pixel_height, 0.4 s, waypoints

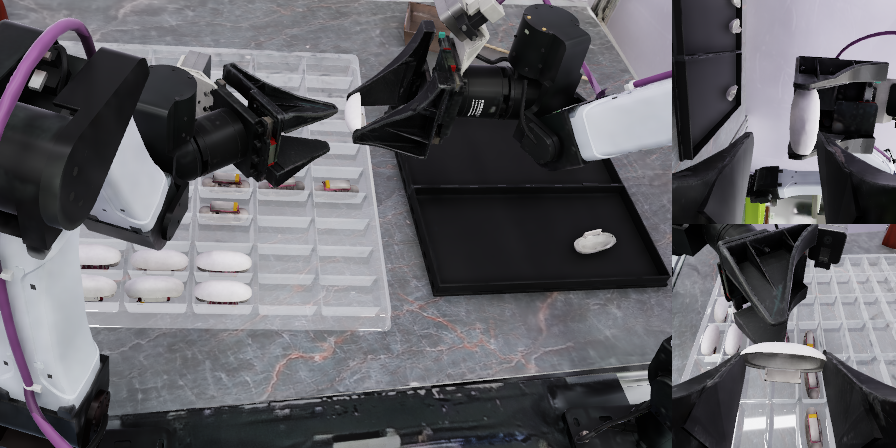R 113 532 594, -100 2 -9, -9 2 100, 58. L 68 552 585, 76 7 64, 2 -100 9, 47. Camera 713, 12 77 63, 99 -16 0

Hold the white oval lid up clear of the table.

R364117181501497501489 L320116175507498499500
